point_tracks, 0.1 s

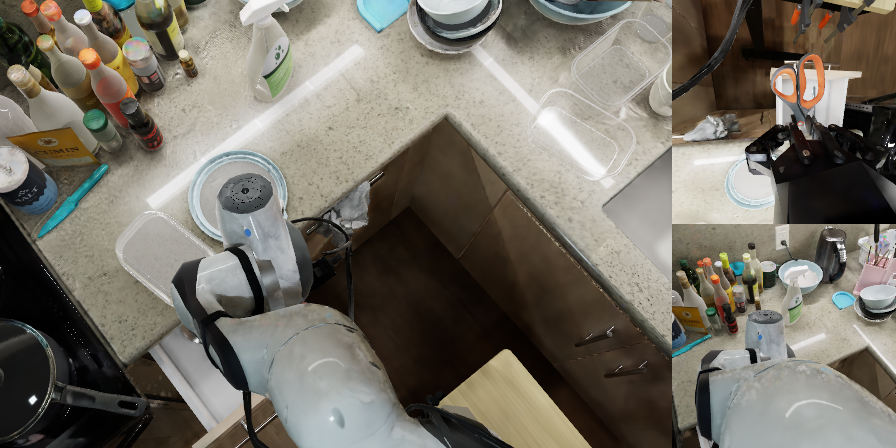R -123 126 1168, -2 49 87, -76 56 -33, 23. Camera 1258, 0 -28 -96
0: (258.4, 267.2, 1.063)
1: (274.0, 289.9, 1.175)
2: (254.1, 304.7, 1.161)

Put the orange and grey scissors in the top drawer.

0: (249.2, 282.8, 1.056)
1: (261.8, 309.5, 1.163)
2: (252.1, 316.5, 1.156)
